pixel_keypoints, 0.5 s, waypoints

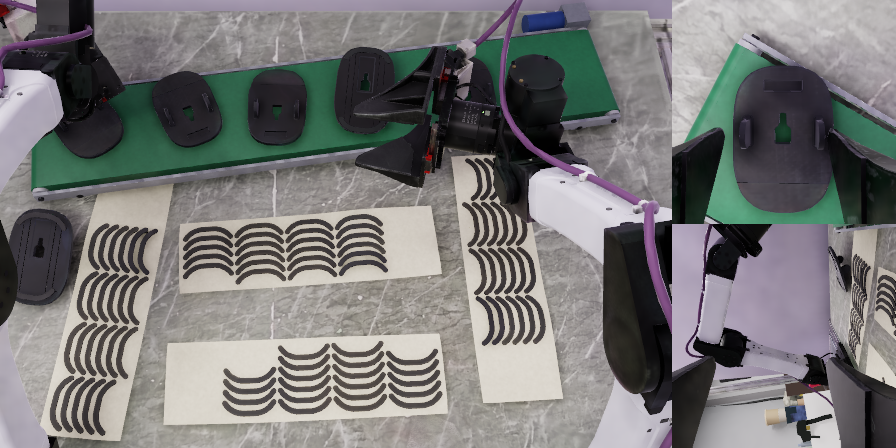R 36 -106 777, -97 -19 17, 4 53 85, 85. L -369 -167 926, -47 -19 86, 77 -56 29, 79. Camera 863, 2 -39 -92

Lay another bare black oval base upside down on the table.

R634391500531316498531408503 L249334520268303518207357520
